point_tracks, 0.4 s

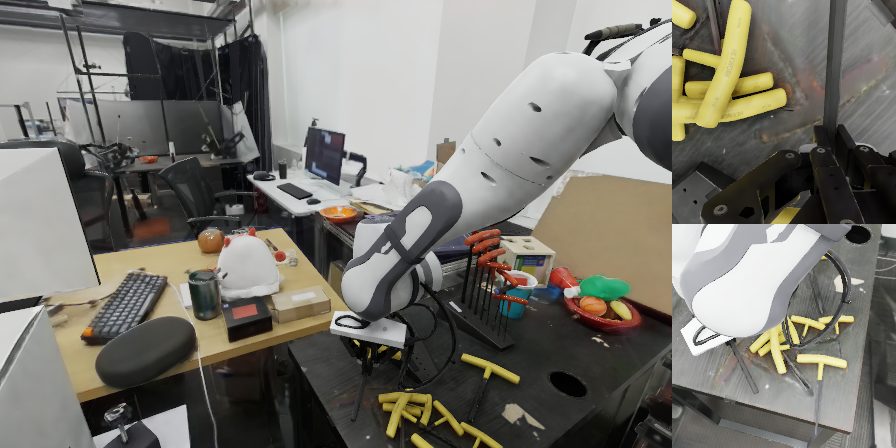R 70 318 717, -2 95 32, -95 -11 28, 11. Camera 618, 1 -93 -36
0: (370.6, 321.7, 0.679)
1: (374.5, 369.9, 0.713)
2: (360.8, 366.6, 0.722)

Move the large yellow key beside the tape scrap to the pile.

0: (366.1, 334.1, 0.687)
1: (367.9, 379.9, 0.725)
2: (359.1, 377.1, 0.732)
